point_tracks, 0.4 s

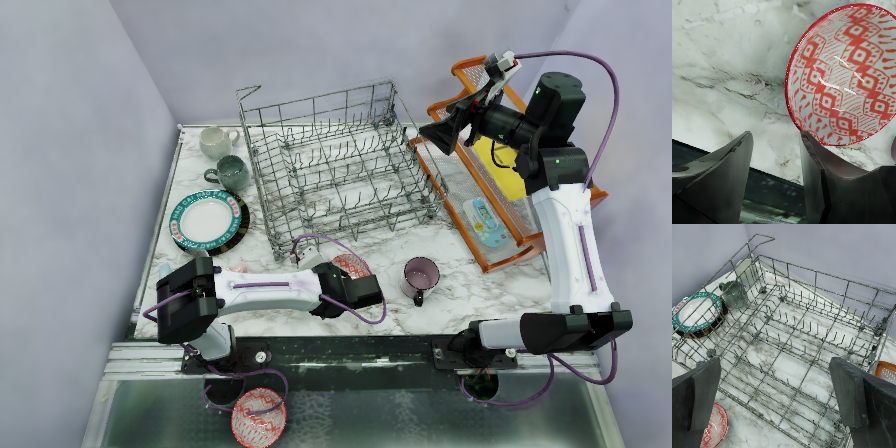R 200 -207 709, -74 -51 44, 67 -59 45, 90. L -9 179 909, -11 -3 99, 82 -57 7, 40. Camera 956, 1 -50 -87
0: (498.2, 142.4, 0.656)
1: (423.7, 130.3, 0.684)
2: (455.2, 103.8, 0.734)
10: (337.9, 309.3, 0.789)
11: (342.4, 289.7, 0.911)
12: (322.5, 304.0, 0.906)

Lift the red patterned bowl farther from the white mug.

10: (335.2, 299.5, 0.834)
11: (340.9, 279.9, 0.954)
12: (322.5, 293.8, 0.953)
